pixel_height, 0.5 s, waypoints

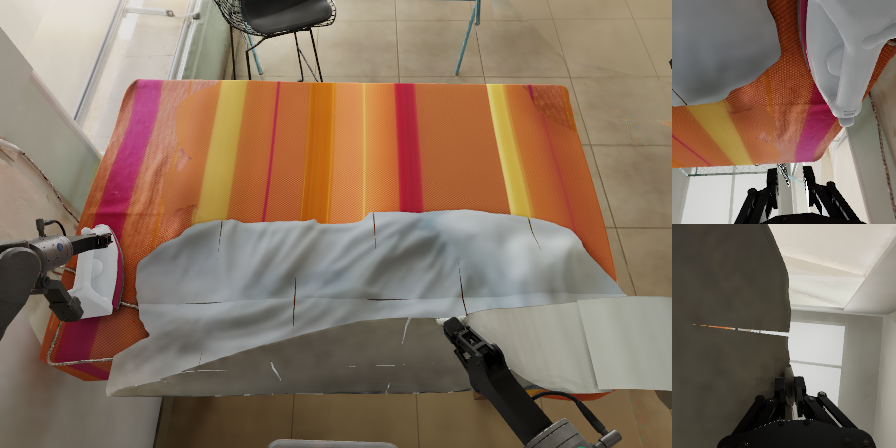R 122 537 146, -48 23 85, -16 -97 17, 9. L -508 828 419, 0 81 59, -100 1 -3, 24. Camera 1013, -2 88 47, 100 3 0

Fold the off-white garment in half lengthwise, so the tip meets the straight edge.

R432259401460505497491 L099237186500500500501
